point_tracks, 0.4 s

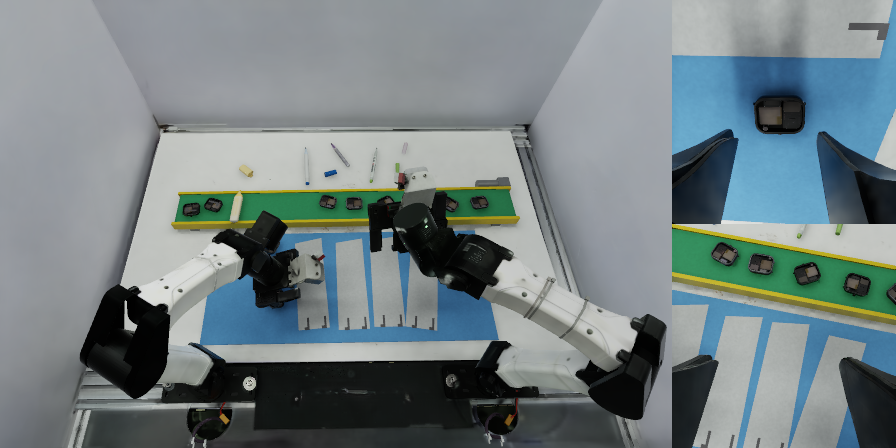R 126 -1 833, -19 -48 86, 98 -16 12, 89. L -139 156 959, 35 45 82, 10 85 -51, 62. Camera 962, -1 -52 -86
0: (418.9, 255.4, 0.730)
1: (371.9, 227.7, 0.826)
2: (423.2, 219.1, 0.840)
10: (250.2, 272.5, 0.860)
11: (277.4, 307.1, 0.938)
12: (276.5, 274.5, 0.980)

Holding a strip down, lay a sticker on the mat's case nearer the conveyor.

0: (416.4, 252.4, 0.730)
1: (364.7, 229.7, 0.822)
2: (414.2, 217.0, 0.844)
10: (250.2, 280.5, 0.835)
11: (285.3, 308.0, 0.918)
12: (274.3, 277.4, 0.957)
